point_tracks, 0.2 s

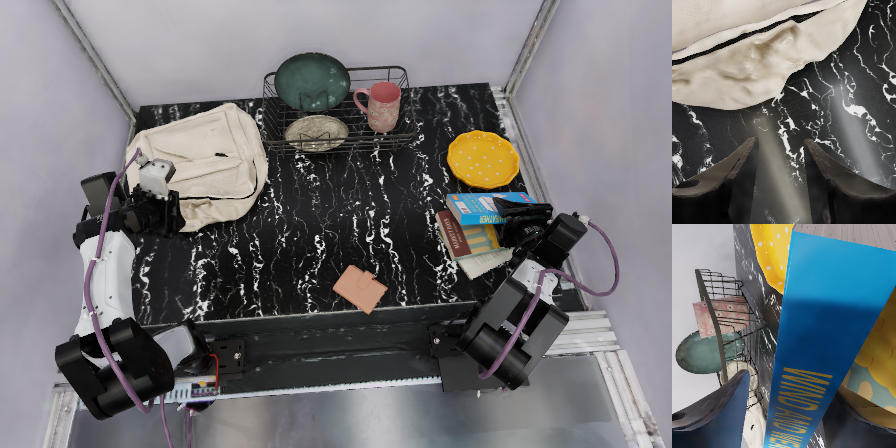R 380 -32 950, 2 -60 80, 15 79 59, 47. L -360 -12 907, 21 -27 94, 96 24 -15, 33. Camera 932, -2 -48 -88
0: (515.9, 243.4, 0.855)
1: (500.3, 198.4, 0.930)
2: (497.7, 221.8, 0.970)
10: (138.3, 234.8, 0.795)
11: (185.1, 221.6, 0.903)
12: (163.6, 215.9, 0.911)

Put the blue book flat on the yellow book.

0: (514.3, 253.9, 0.847)
1: (494.2, 212.7, 0.936)
2: (491.1, 240.5, 0.970)
10: (139.3, 235.5, 0.797)
11: (186.3, 222.6, 0.905)
12: (165.0, 217.0, 0.913)
